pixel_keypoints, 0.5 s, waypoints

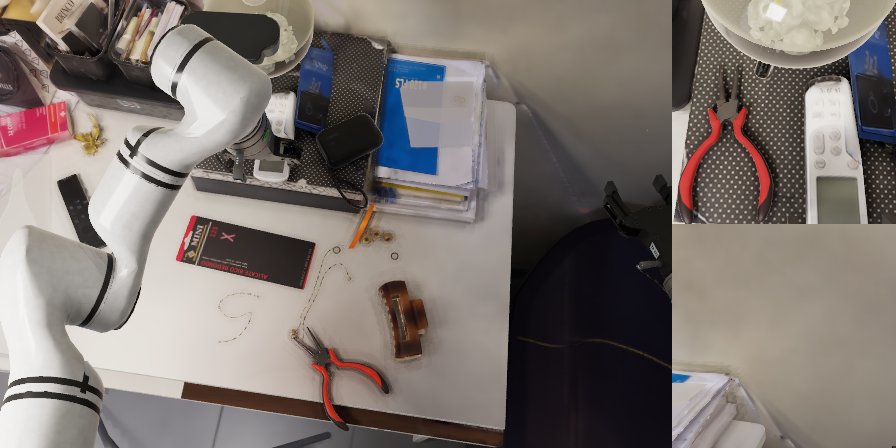R 396 -46 841, -14 -77 62, 99 -13 6, 62. L -92 -87 831, 3 9 100, 100 7 -3, 62. Camera 889, 0 -37 -93

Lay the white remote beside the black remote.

L421377517467412515403404515
